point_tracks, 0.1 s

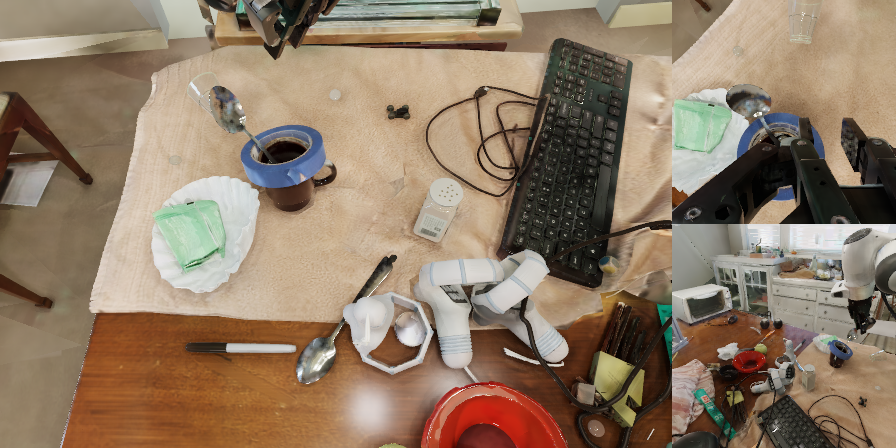R -57 -203 476, -37 27 89, 67 -59 45, 27. Camera 556, 0 -46 -89
0: (320.3, -50.3, 0.369)
1: (268.3, 49.0, 0.465)
2: (299.4, 32.1, 0.487)

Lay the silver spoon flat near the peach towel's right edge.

0: (317.2, -5.9, 0.380)
1: (263.0, 83.8, 0.472)
2: (289.4, 62.4, 0.495)
